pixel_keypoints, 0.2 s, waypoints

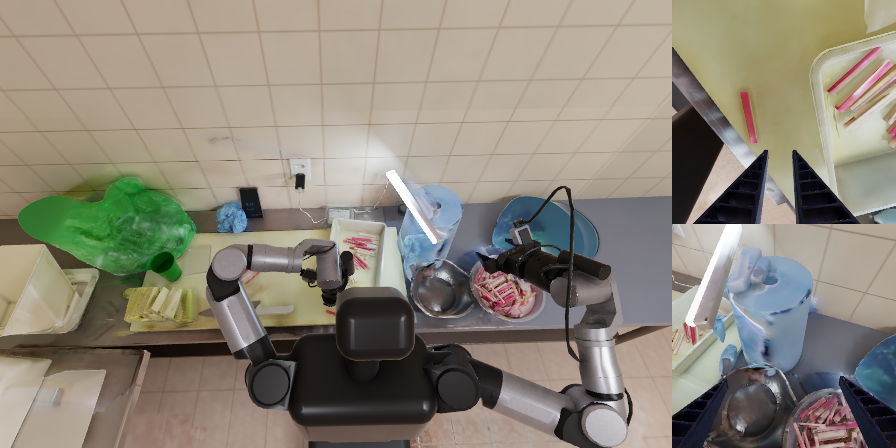R 460 67 1010, -32 -32 89, 91 -36 19, 103. L 11 247 1174, 7 49 87, 41 -81 42, 24. Camera 1230, -3 -53 -85

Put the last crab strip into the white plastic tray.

L500598503504609500499623503
